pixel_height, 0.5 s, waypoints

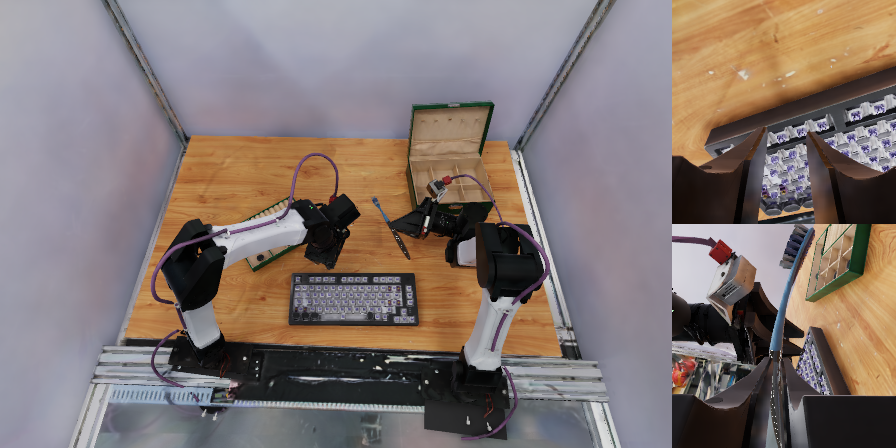R 130 820 487, -94 -3 33, 7 96 29, 9. L -52 881 409, 10 96 25, 92 1 -39, 29. Camera 954, -2 86 51, 100 3 0

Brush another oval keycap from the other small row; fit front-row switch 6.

R395223133500501500491 L306245078498447501499
